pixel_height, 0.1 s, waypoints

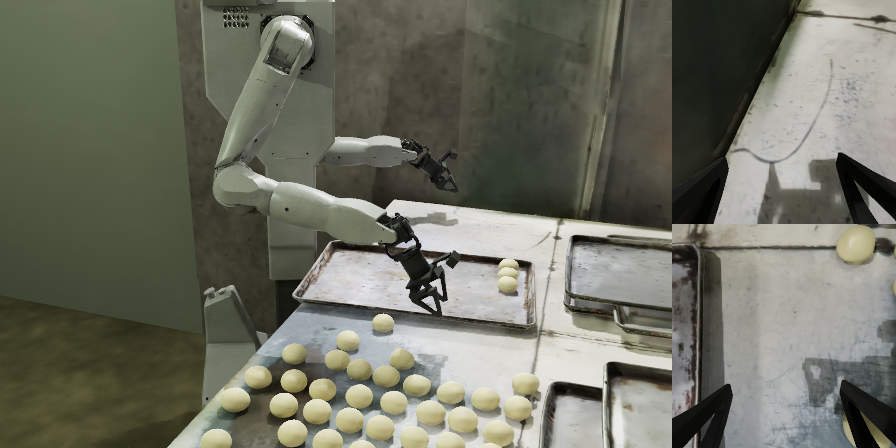R 254 763 1518, 53 83 -18, -31 0 -95, 87. L 437 749 2478, 77 63 9, 0 14 -99, 89. Base. Camera 881, 0 34 94, 100 0 0

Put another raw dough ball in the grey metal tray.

R410324093499514503501 L453185132500500500499 B500500497
